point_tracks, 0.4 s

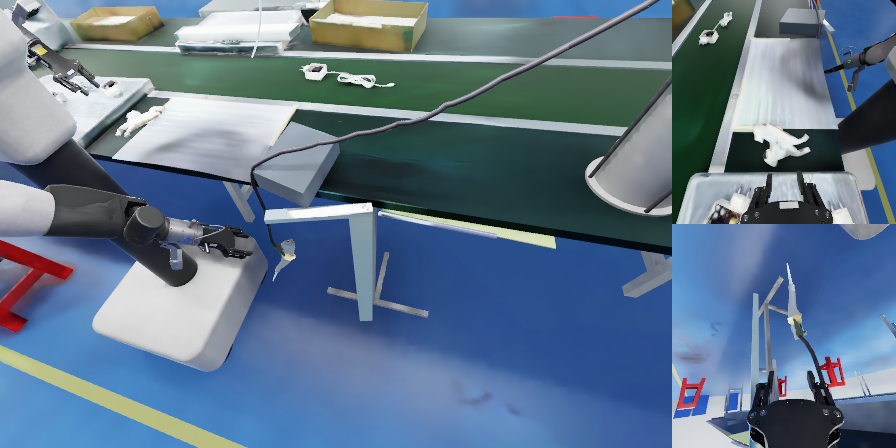R -258 57 833, 66 20 73, -28 -83 48, 50. L -740 -410 874, 65 56 52, -25 80 -55, 39. Camera 506, -10 -59 -80
0: (204.2, 237.2, 0.746)
1: (247.4, 255.0, 0.816)
2: (244.1, 233.7, 0.850)
10: (41.7, 52.5, 0.812)
11: (81.5, 92.5, 0.858)
12: (95.6, 81.7, 0.890)

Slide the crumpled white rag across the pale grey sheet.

0: (205.0, 243.9, 0.793)
1: (249.5, 255.7, 0.851)
2: (244.6, 237.6, 0.891)
10: (41.7, 53.2, 0.812)
11: (81.3, 93.2, 0.858)
12: (95.4, 82.6, 0.890)
